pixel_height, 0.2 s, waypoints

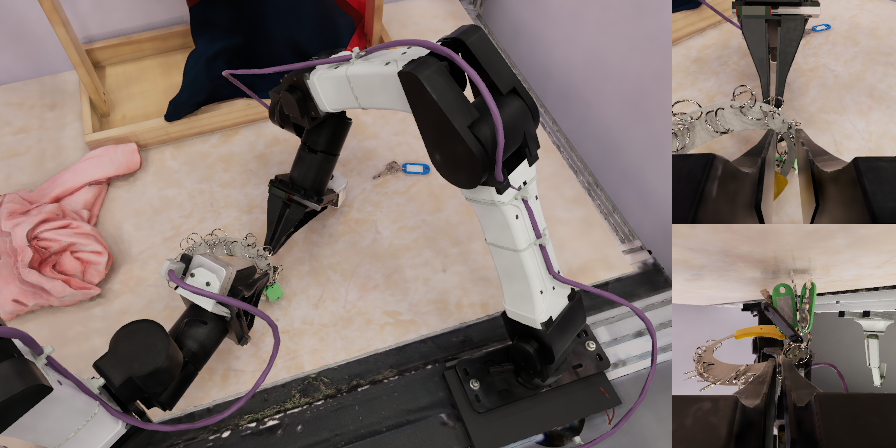R -91 643 359, -37 69 -62, 87 2 -49, 6. L -112 627 302, 50 5 87, 87 0 -50, 17. Camera 724, -1 85 52, 100 1 0

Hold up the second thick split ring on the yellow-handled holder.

R276247079499498499494 L253276094499497500499
